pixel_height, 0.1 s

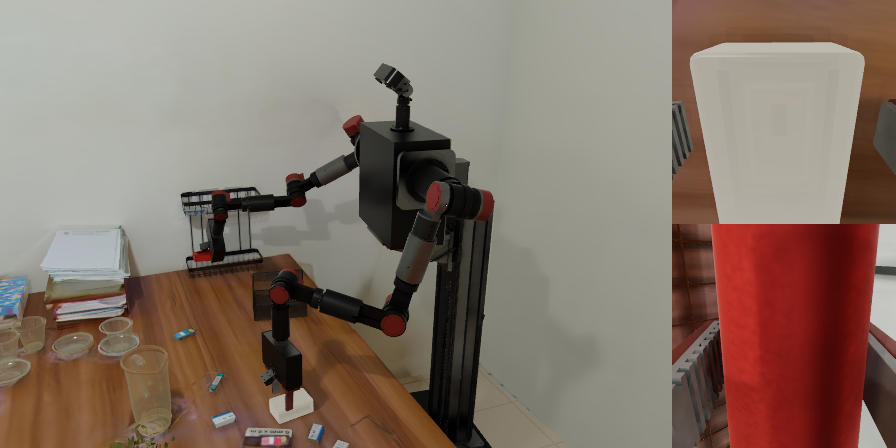R -481 903 2125, -27 76 59, -26 -65 72, 45. L -136 927 1258, -1 100 1, -51 -1 86, 70. Base. Head -6 51. Camera 978, 0 34 94, 100 0 0

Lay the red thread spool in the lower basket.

R214258054500500499455 L283402036500500500501 B500500500 E500499
